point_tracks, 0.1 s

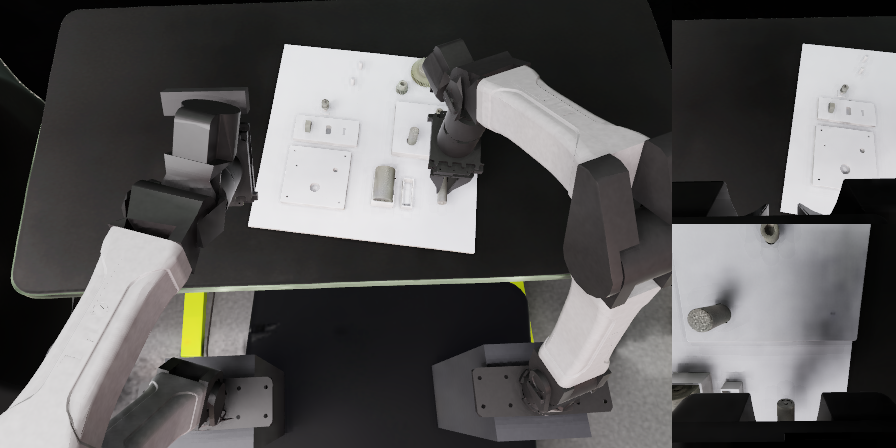R 176 -59 804, 2 27 96, 99 10 -5, 12. L -144 -62 690, -3 -41 91, 100 -3 2, 25. Camera 786, 0 -35 -94
0: (459.3, 159.7, 0.688)
1: (433.4, 187.4, 0.804)
2: (452.7, 189.3, 0.803)
10: (217.9, 213.1, 0.581)
11: (249.9, 179.5, 0.691)
12: (217.9, 180.2, 0.690)

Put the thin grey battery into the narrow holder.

0: (440.5, 156.4, 0.688)
1: (419.5, 186.9, 0.803)
2: (431.7, 188.4, 0.802)
10: (217.9, 213.0, 0.581)
11: (249.9, 179.4, 0.691)
12: (217.8, 180.1, 0.690)
